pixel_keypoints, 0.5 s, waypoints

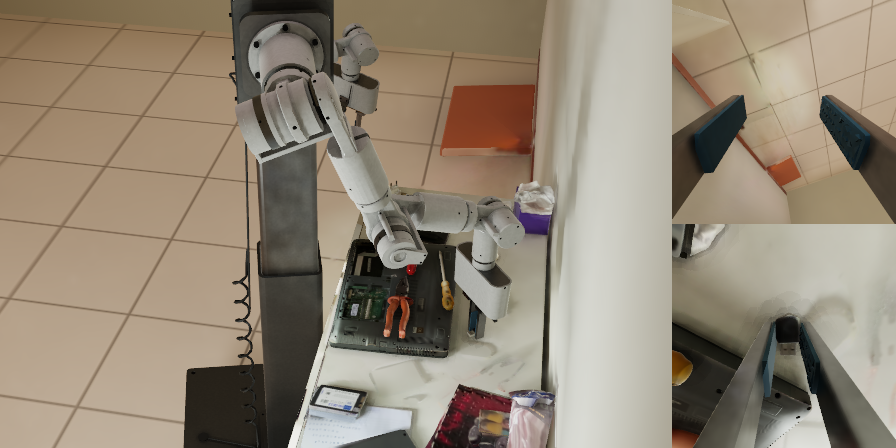R 304 228 2145, 0 81 58, 42 53 -74, 18. L 28 -271 2713, -5 65 76, -86 -41 30, 59. Base. Camera 1453, 0 -82 -58

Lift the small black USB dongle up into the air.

R643534488623583492629594500 L513304500497344500524362500 B500500500
